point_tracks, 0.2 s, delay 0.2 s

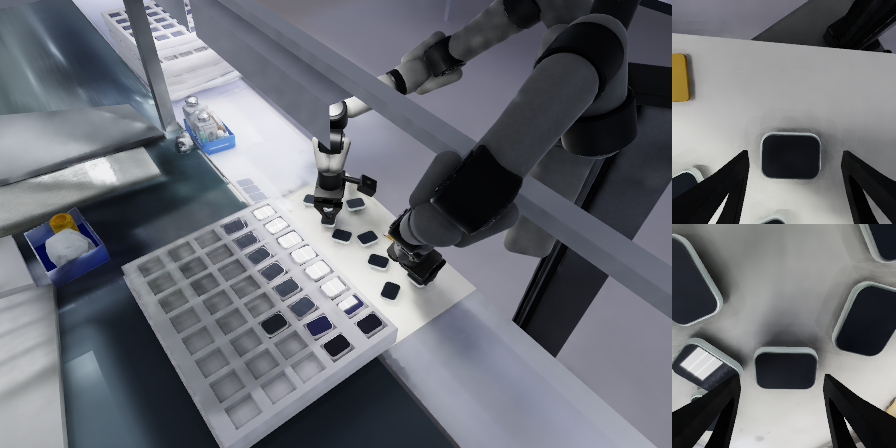R -14 -34 1189, -1 70 72, -11 71 -69, 55. L 188 98 1053, 33 43 84, 66 53 -53, 62. Camera 846, 0 -70 -71
0: (330.1, 173.1, 1.103)
1: (332.0, 200.1, 1.215)
2: (328.5, 221.0, 1.163)
10: (410.7, 247.5, 0.952)
11: (435.6, 279.5, 1.032)
12: (407.6, 257.9, 1.075)

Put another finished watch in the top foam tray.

0: (329.7, 172.6, 1.102)
1: (331.6, 199.9, 1.214)
2: (328.1, 220.7, 1.162)
10: (410.0, 248.5, 0.954)
11: (434.9, 280.9, 1.033)
12: (407.1, 258.9, 1.077)
